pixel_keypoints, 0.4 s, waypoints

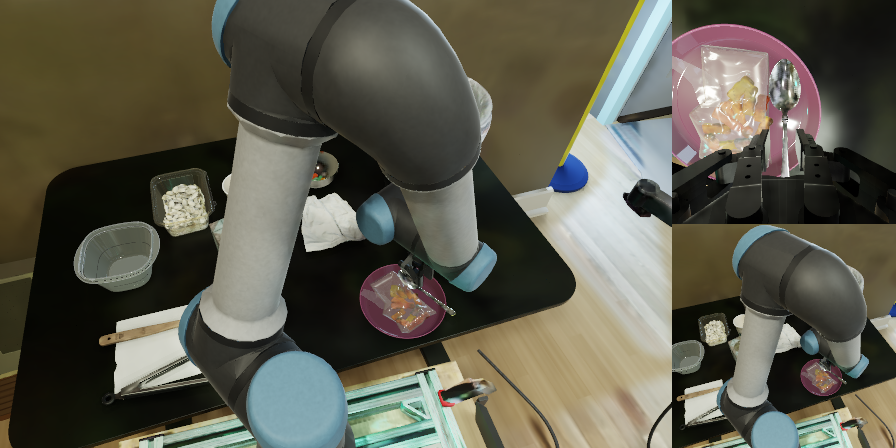R 187 109 964, 9 74 66, 77 -48 43, 25. Camera 866, 0 -66 -75

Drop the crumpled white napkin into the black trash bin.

R538431559526501558548482564
